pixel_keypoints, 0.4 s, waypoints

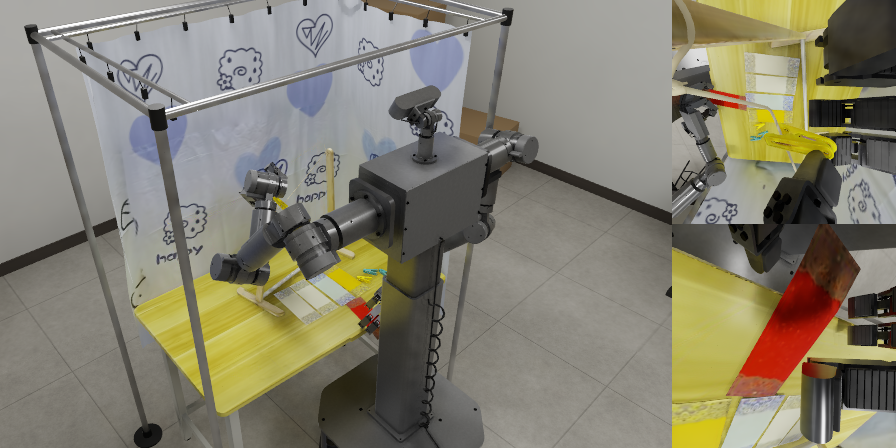R 153 336 2066, -31 74 60, 88 -3 48, 85, tips -59 -45 148, -85 -142 146, -61 -162 144, -6 -90 62. L -191 -82 1988, 74 43 51, -65 27 71, 0, tips -58 103 101, -54 107 107, -26 118 110, -11 105 32. Camera 1458, 0 -83 -56

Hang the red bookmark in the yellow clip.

R556610501529648500557642502t500499500i500500500m500500500 L415439500t500500500i500500500m500500500r500500500
